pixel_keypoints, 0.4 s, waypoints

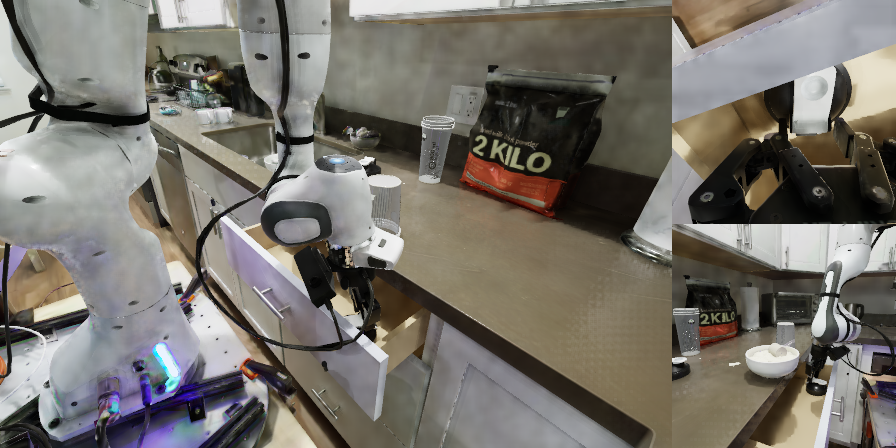R 58 191 674, 16 83 54, -33 -47 82, 49. Camera 380, 1 -87 -49

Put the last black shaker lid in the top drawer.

R520551473536639468520600482
